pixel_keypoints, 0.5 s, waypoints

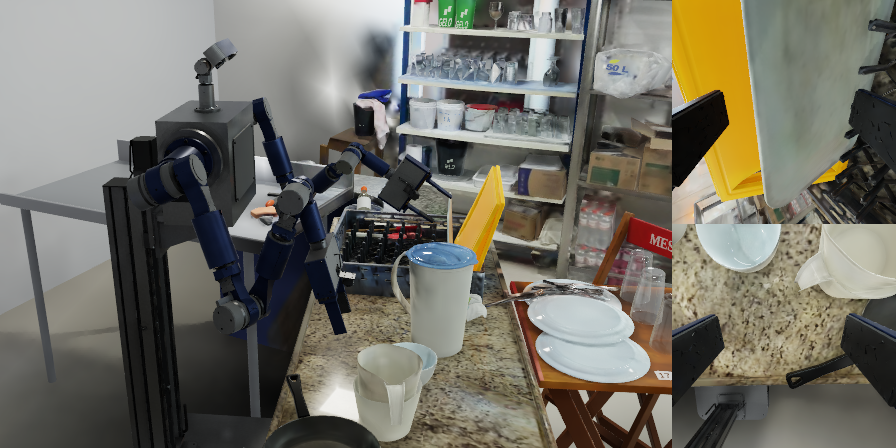R 13 204 1549, 28 91 31, -12 35 -93, 86. L 310 -51 2146, 83 56 4, -53 76 38, 86. Camera 918, 0 -94 -34

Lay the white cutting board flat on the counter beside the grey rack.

R491565500 L582421490592482496620452497
